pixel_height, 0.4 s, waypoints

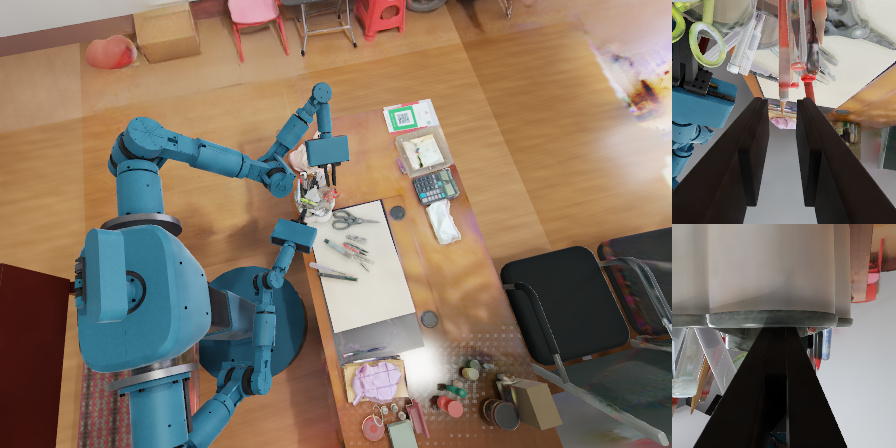R -114 1264 455, 25 38 89, -96 -1 28, 0. L -15 1177 539, 10 61 -78, 96 16 25, 15. Camera 1362, 0 95 31, 100 0 0

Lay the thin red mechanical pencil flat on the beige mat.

R304213095500500499500 L331182185500500500499
